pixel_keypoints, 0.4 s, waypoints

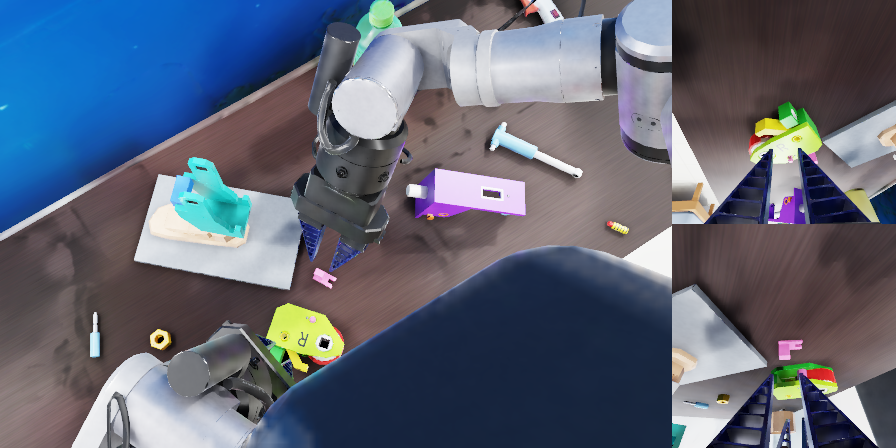R -16 46 846, -21 63 75, 87 46 -15, 28. L -73 163 795, 17 4 98, -66 -74 14, 27. Camera 878, 0 -29 -96

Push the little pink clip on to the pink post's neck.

R508462501472537501506565500 L405754495421696495449723497
